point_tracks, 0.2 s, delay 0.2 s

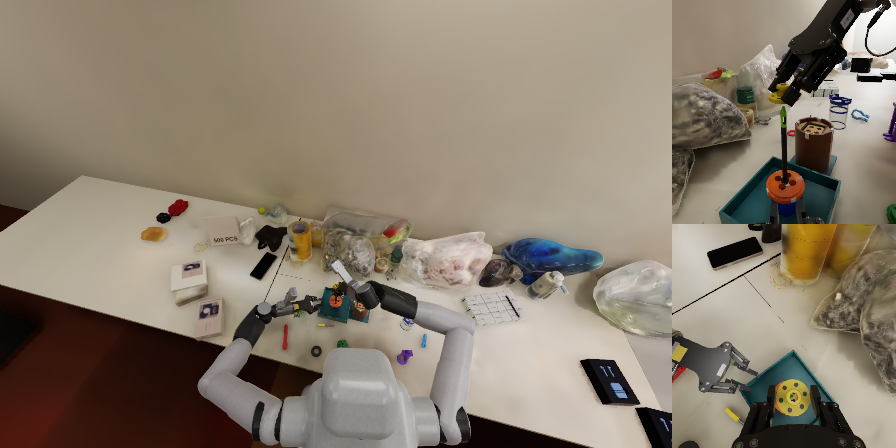R 5 284 1143, -42 11 90, 78 -47 42, 37. L -75 376 1216, 91 -5 40, 31 73 -61, 20. Camera 1269, 2 -65 -76
0: (349.5, 290.2, 1.035)
1: (332.1, 290.6, 1.131)
2: (341.9, 283.3, 1.155)
10: (295.9, 306.8, 1.168)
11: (321.5, 306.1, 1.204)
12: (319.2, 298.5, 1.228)

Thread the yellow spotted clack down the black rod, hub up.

0: (349.3, 291.6, 1.043)
1: (332.3, 291.4, 1.139)
2: (341.2, 284.7, 1.162)
10: (295.9, 306.8, 1.168)
11: (321.5, 306.1, 1.203)
12: (319.2, 298.4, 1.228)
